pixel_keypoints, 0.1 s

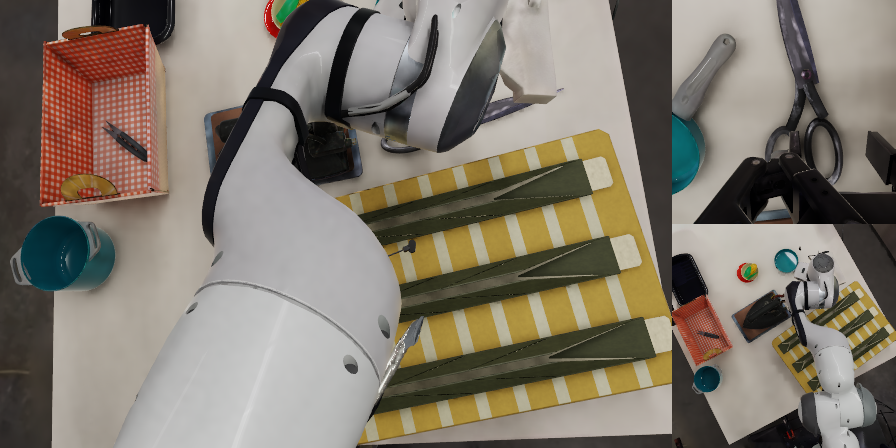R 147 -152 715, 17 16 97, 2 99 -16, 55. Camera 784, -18 -16 -97

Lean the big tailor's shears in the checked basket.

R621263514616285511619359513
